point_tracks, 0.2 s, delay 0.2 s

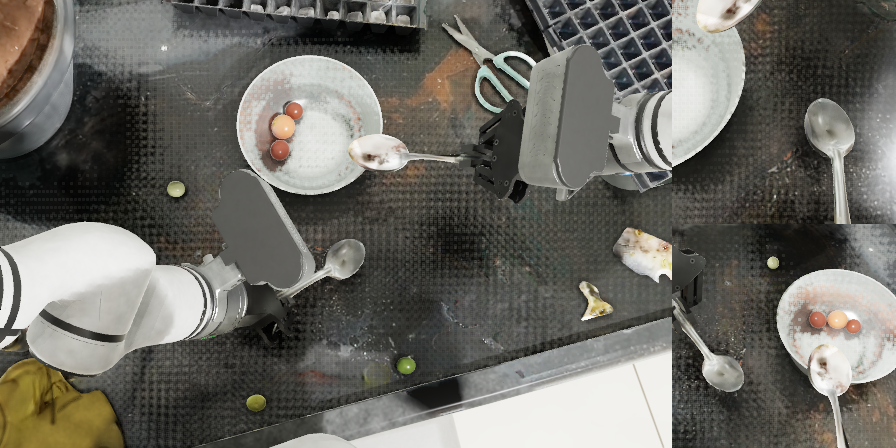R 130 -62 768, -52 3 85, 14 -98 12, 10. L -57 74 822, 29 6 96, 50 84 -21, 13. Camera 873, 2 -20 -98
0: (571.0, 143.5, 0.665)
1: (471.5, 173.5, 0.766)
2: (475.3, 142.4, 0.770)
10: (230.5, 300.4, 0.707)
11: (287.5, 311.1, 0.818)
12: (271.7, 283.4, 0.825)

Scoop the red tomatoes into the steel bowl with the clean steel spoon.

0: (611.4, 195.5, 0.714)
1: (498.9, 207.2, 0.802)
2: (501.6, 187.5, 0.805)
10: (231.2, 304.1, 0.726)
11: (283.7, 309.2, 0.839)
12: (274.3, 292.6, 0.843)
